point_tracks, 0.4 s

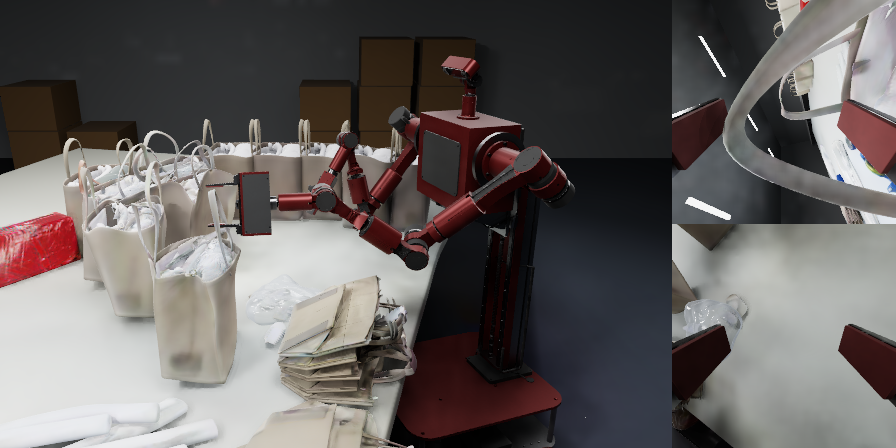R -86 -49 2137, -48 88 3, 5 0 100, 92. L -312 -46 1495, -99 5 -11, 4 100 5, 92. Camera 900, 0 -94 -34
0: (328.1, 181.3, 2.134)
1: (310.6, 210.1, 2.081)
2: (313.5, 210.9, 2.193)
10: (260.3, 203.6, 1.509)
11: (213.5, 227.8, 1.498)
12: (211.2, 183.4, 1.492)

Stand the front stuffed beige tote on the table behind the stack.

0: (328.1, 181.2, 2.134)
1: (310.6, 210.1, 2.081)
2: (313.6, 210.8, 2.193)
10: (270.5, 202.8, 1.511)
11: (224.1, 227.3, 1.500)
12: (221.5, 183.0, 1.495)
